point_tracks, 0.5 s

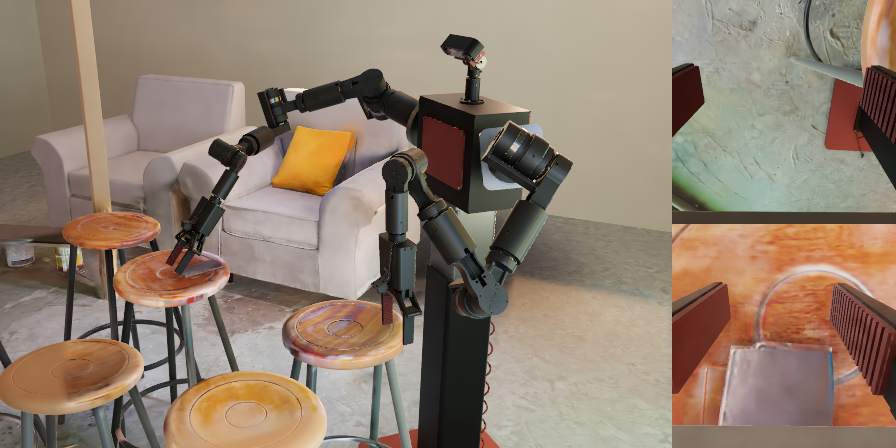R -470 123 2034, -52 85 -5, -55 -29 78, 61. L 131 235 1492, 3 94 34, -38 -30 88, 86. Camera 1605, 0 -94 -34
0: (196.7, 230.9, 2.040)
1: (180.1, 270.8, 2.003)
2: (169.8, 261.4, 2.066)
10: (397.2, 282.9, 1.452)
11: (386.6, 323.6, 1.538)
12: (409.0, 345.2, 1.446)

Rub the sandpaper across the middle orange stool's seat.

0: (197.3, 233.4, 2.044)
1: (177.8, 270.7, 2.023)
2: (172.7, 265.7, 2.056)
10: (397.4, 282.8, 1.452)
11: (386.7, 323.6, 1.538)
12: (409.2, 345.2, 1.446)
